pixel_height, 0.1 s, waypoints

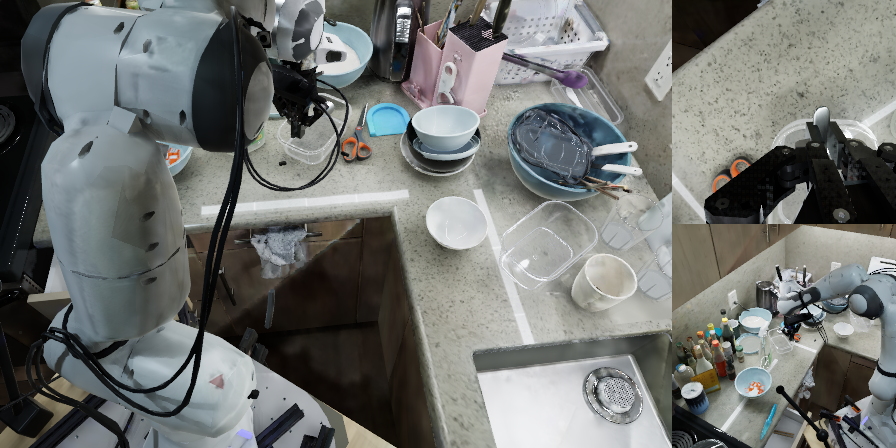R -82 751 727, -7 99 -15, -89 1 46, 12. Camera 880, 0 84 54, 100 0 0

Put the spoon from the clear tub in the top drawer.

R294132141498500502488
